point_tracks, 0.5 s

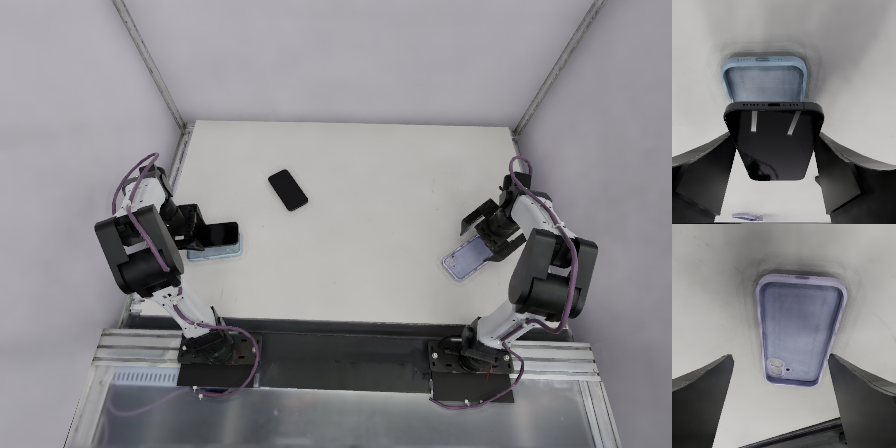R 384 55 998, 5 33 94, 59 75 -29, 89. L -379 35 1007, -3 49 87, -13 -87 48, 72. Camera 949, 0 -49 -87
0: (492.8, 230.3, 0.885)
1: (463.2, 228.9, 1.014)
2: (491.5, 259.7, 0.982)
10: (183.6, 214.5, 0.902)
11: (198.8, 222.3, 1.029)
12: (197.3, 251.8, 0.985)

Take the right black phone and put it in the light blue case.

0: (492.5, 233.3, 0.893)
1: (462.9, 234.9, 1.022)
2: (490.9, 265.8, 0.984)
10: (183.3, 219.2, 0.914)
11: (199.0, 230.2, 1.036)
12: (197.9, 253.9, 0.998)
